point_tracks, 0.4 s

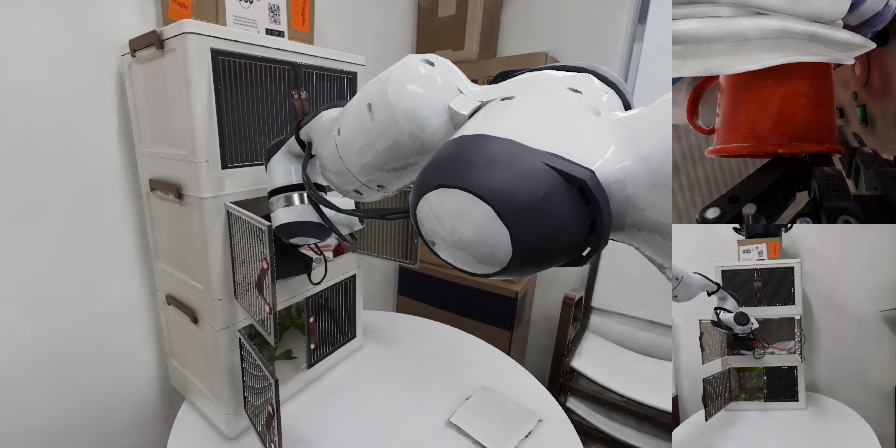R -247 42 816, -85 21 49, -50 0 -87, 15. Camera 650, -1 -97 -26
0: (266.9, 232.0, 0.758)
1: (232.6, 242.2, 0.831)
2: (220.9, 242.9, 0.801)

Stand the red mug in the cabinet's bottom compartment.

0: (272.7, 220.6, 0.756)
1: (232.4, 219.2, 0.819)
2: (226.1, 220.2, 0.801)
